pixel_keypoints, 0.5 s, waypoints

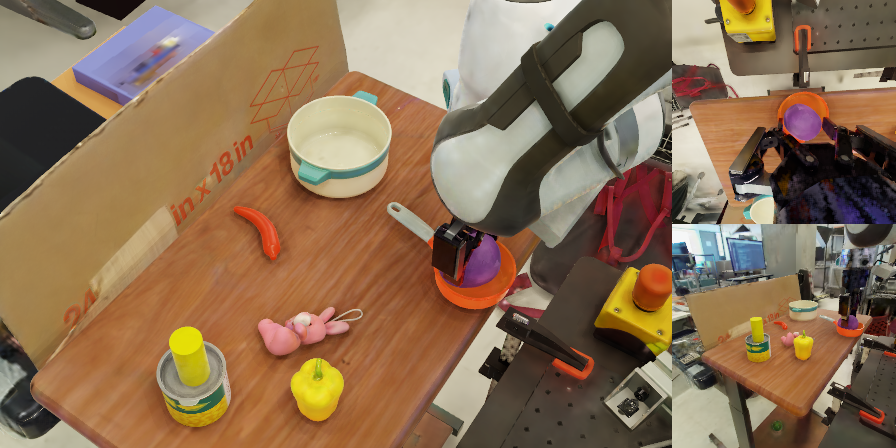R 146 34 879, 1 64 77, -60 62 -50, 70. Camera 743, 0 -63 -77

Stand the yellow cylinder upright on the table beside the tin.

R625382412629455434591567410
